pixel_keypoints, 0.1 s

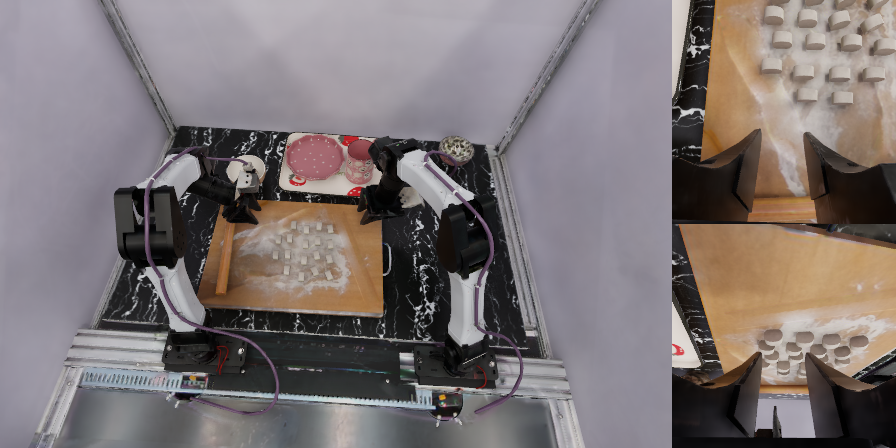R 78 -24 974, -16 53 83, 14 85 -51, 39. L -217 -28 968, 81 33 49, -1 84 -54, 39. Camera 934, 2 -51 -86

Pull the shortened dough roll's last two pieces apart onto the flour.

R548446483533472486539502481 L367459475411495478414472472
